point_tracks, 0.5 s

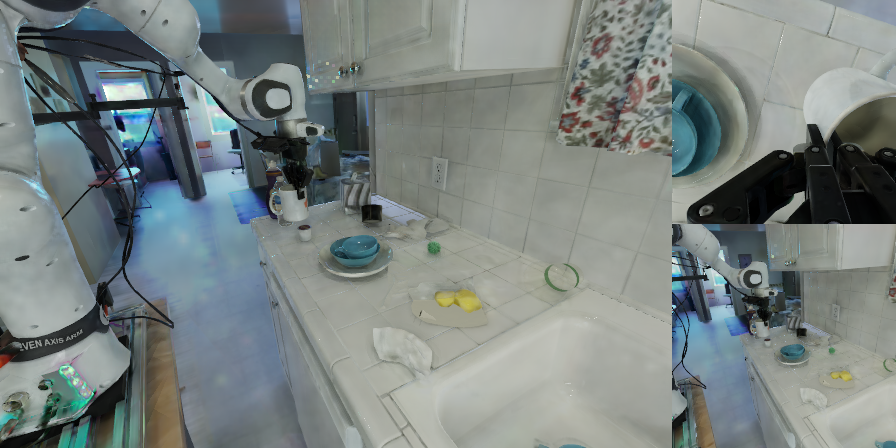R -109 -88 880, 7 91 40, -66 -26 70, 6. Camera 439, -7 -92 -39
0: (295.0, 154.7, 0.832)
1: (302.6, 195.6, 0.871)
2: (297.5, 194.0, 0.889)

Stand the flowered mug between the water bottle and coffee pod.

0: (295.7, 153.1, 0.911)
1: (302.1, 190.6, 0.950)
2: (298.3, 189.7, 0.964)
